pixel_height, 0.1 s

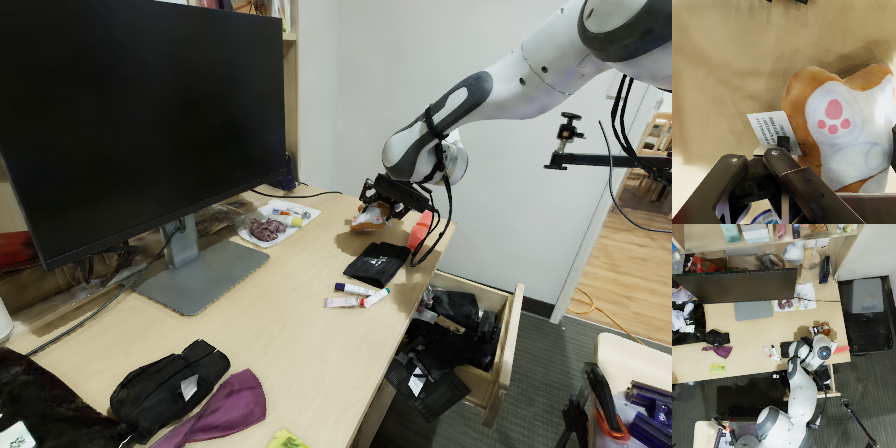R 127 425 878, -32 90 29, -91 -38 16, 62. Camera 468, 2 46 89, 100 -5 0

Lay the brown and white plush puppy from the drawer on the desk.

R377212062500500500526
